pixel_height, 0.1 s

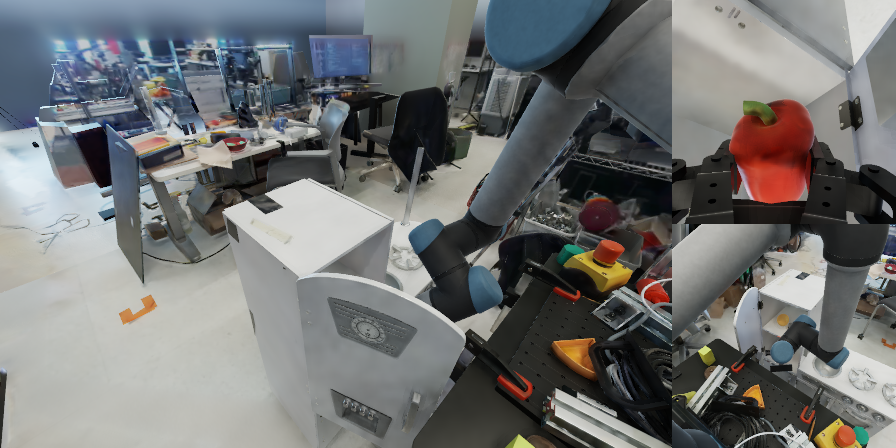R 92 593 383, -63 77 14, -17 4 -98, 34. Camera 783, 0 57 82, 100 0 0

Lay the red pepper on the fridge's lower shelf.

R370338177502500501466
